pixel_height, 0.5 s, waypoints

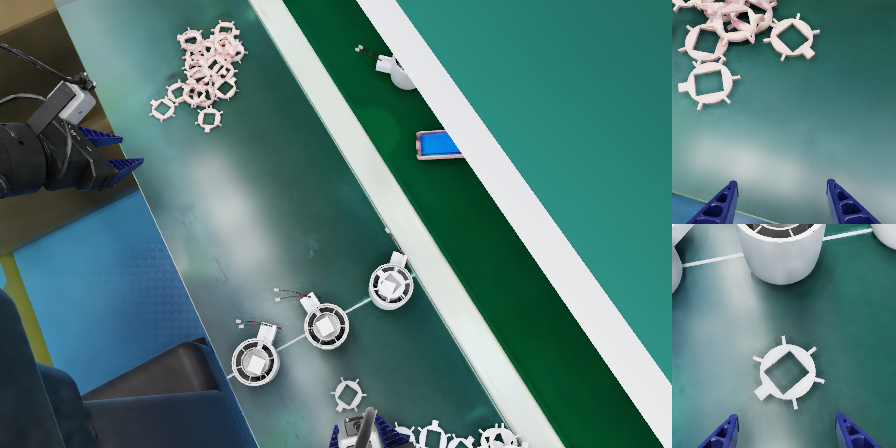R 28 700 -57, -20 73 65, 96 0 29, 52. L -317 679 334, 48 73 48, 71 0 -70, 49. Camera 745, 0 95 30, 100 0 0

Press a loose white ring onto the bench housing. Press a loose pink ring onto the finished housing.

R353413035500492500499 L133139056500508500501
